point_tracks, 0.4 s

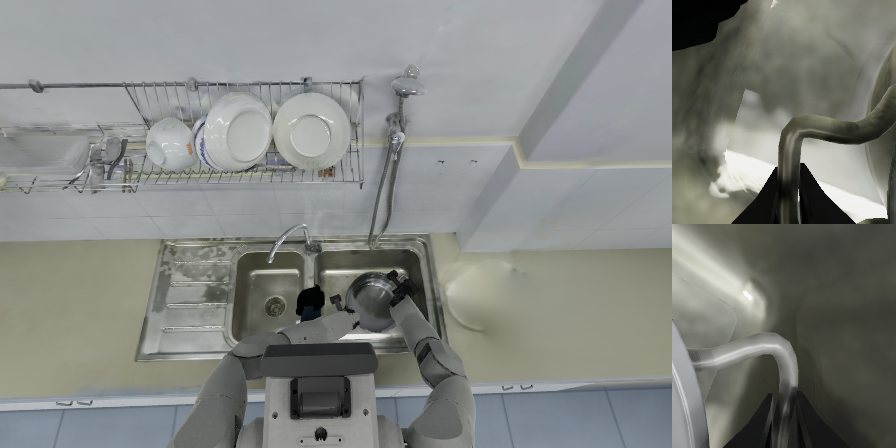R 325 260 1719, 33 -27 90, 69 -58 -43, 14. L 15 410 1634, -16 26 95, 92 -30 23, 11. Camera 1518, 2 -48 -88
0: (404.6, 294.6, 1.610)
1: (406.2, 284.7, 1.726)
2: (412.2, 280.7, 1.711)
10: (344.6, 320.3, 1.520)
11: (343.0, 319.8, 1.638)
12: (336.2, 322.4, 1.630)

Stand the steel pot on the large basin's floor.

0: (401.8, 293.3, 1.614)
1: (404.2, 282.4, 1.727)
2: (407.7, 280.2, 1.719)
10: (343.2, 321.4, 1.527)
11: (342.2, 320.3, 1.647)
12: (331.4, 324.6, 1.633)
